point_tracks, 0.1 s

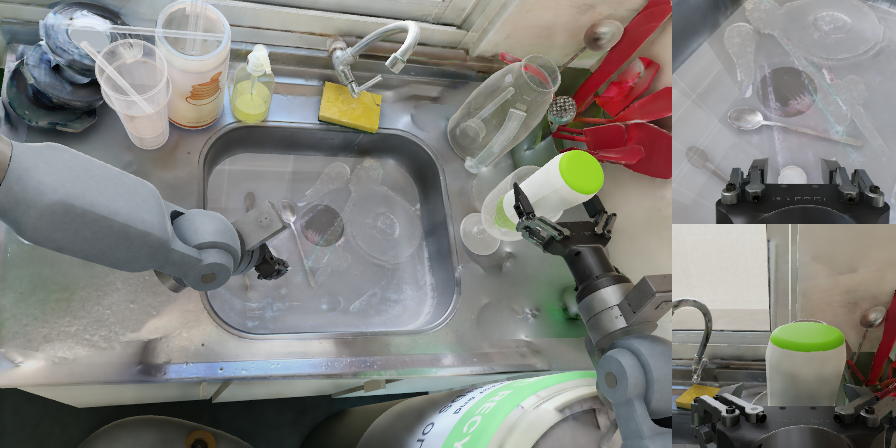R 301 -60 837, -20 -80 56, 96 -4 29, 103. L -102 46 1015, 22 5 97, 53 83 -16, 53. Camera 988, 25 -33 -91
0: (582.4, 251.7, 0.770)
1: (508.5, 182.8, 0.819)
2: (581.8, 181.5, 0.855)
10: (252.8, 250.1, 0.898)
11: (288.2, 268.4, 1.009)
12: (266.9, 233.2, 1.021)

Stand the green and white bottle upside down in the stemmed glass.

0: (582.3, 251.9, 0.770)
1: (508.4, 183.1, 0.819)
2: (581.8, 181.7, 0.855)
10: (253.1, 249.6, 0.896)
11: (288.9, 268.1, 1.007)
12: (267.3, 232.4, 1.019)
